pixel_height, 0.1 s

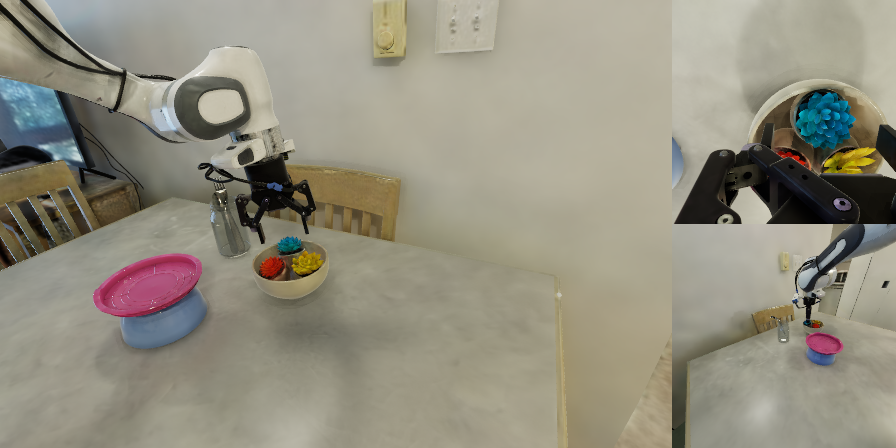R -126 325 597, 12 99 -3, 99 -12 11, 85. Camera 428, -3 45 89, 100 7 0

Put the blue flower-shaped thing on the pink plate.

R286236106501496498499
